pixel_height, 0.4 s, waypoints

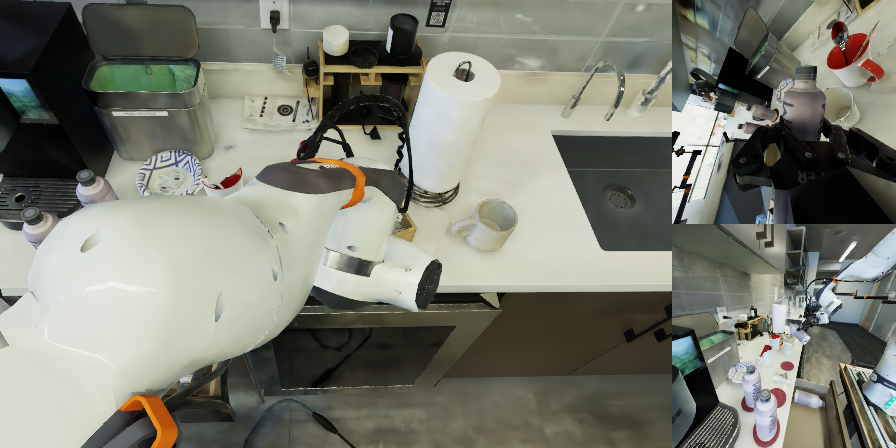R -79 657 456, -65 47 60, 65 75 11, 64. Camera 1047, 4 82 56, 100 -5 0

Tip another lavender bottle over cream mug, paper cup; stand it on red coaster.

R263226382446500529460
